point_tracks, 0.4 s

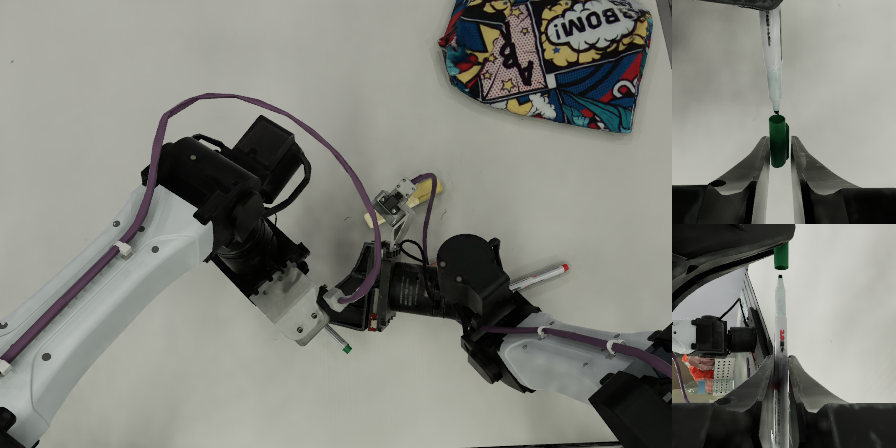R -21 99 670, -96 -10 27, 27 -1 96, 9. L -98 47 682, 18 44 88, -71 68 -20, 13. Camera 758, -1 -27 -96
0: (417.6, 320.6, 0.638)
1: (314.7, 308.0, 0.656)
2: (321.9, 304.4, 0.684)
10: (221.3, 218.1, 0.576)
11: (246.6, 271.2, 0.678)
12: (266.2, 252.7, 0.685)

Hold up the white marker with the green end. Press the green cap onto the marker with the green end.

0: (417.3, 319.5, 0.637)
1: (315.7, 305.9, 0.661)
2: (320.8, 303.5, 0.680)
10: (233.8, 230.2, 0.572)
11: (263.1, 278.5, 0.675)
12: (275.0, 266.9, 0.679)
